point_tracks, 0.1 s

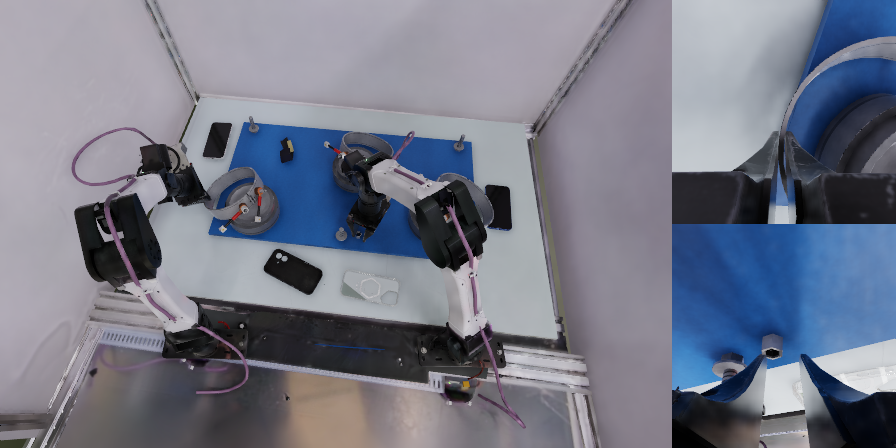R 70 26 1003, 3 49 87, 86 43 -27, 28. L -371 -78 1044, 15 -12 98, 93 -33 -18, 5. Camera 937, -1 -47 -88
0: (363.1, 210.6, 0.898)
1: (353.8, 229.6, 1.009)
2: (369.3, 237.3, 0.996)
10: (181.6, 198.8, 0.926)
11: (209.1, 195.1, 1.041)
12: (201.5, 198.0, 1.046)

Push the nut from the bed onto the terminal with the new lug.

0: (361.7, 207.0, 0.889)
1: (351.7, 225.3, 1.002)
2: (367.3, 233.4, 0.990)
10: (181.6, 198.8, 0.926)
11: (208.3, 195.4, 1.042)
12: (202.3, 197.7, 1.046)
